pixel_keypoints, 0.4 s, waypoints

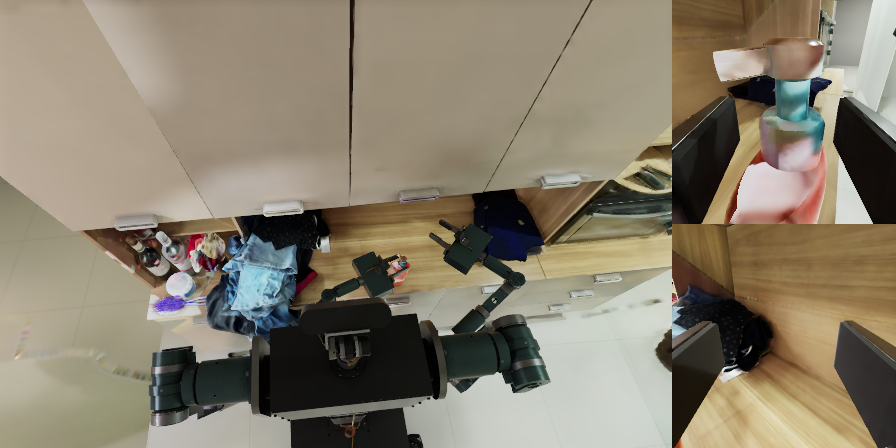R 344 20 1241, -77 -54 34, 64 -68 37, 56. L 228 138 1302, 90 -36 24, 43 78 -46, 47. Camera 1393, -2 -50 -86

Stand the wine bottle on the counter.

R633539500594522499608497502 L532578500568571498557545502
